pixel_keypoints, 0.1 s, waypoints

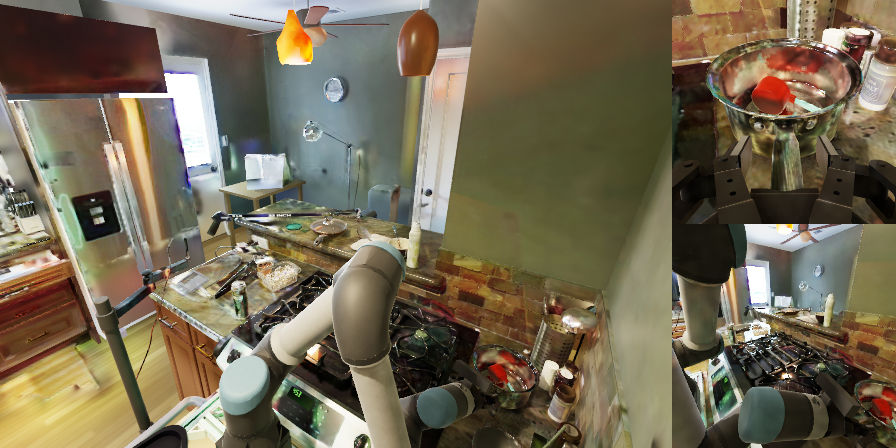R 418 472 892, 70 22 68, 61 31 -73, 52. Camera 1070, 0 -92 -39

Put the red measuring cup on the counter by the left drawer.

R632744496639724493660747499
